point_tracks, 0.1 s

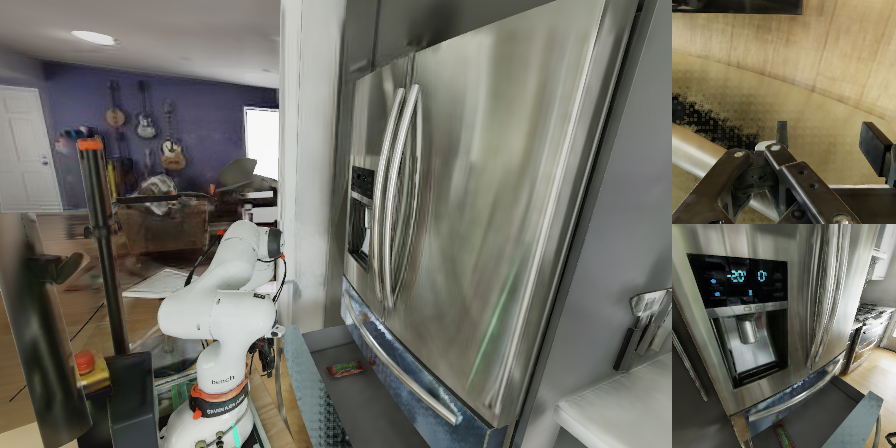R -305 658 1264, 4 100 2, -57 1 82, 55. Camera 600, 7 -96 -26
0: (265.8, 345.8, 1.261)
1: (270.4, 376.2, 1.233)
2: (264.0, 369.1, 1.295)

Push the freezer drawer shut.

0: (267.9, 345.3, 1.266)
1: (272.6, 375.7, 1.238)
2: (266.1, 368.6, 1.299)
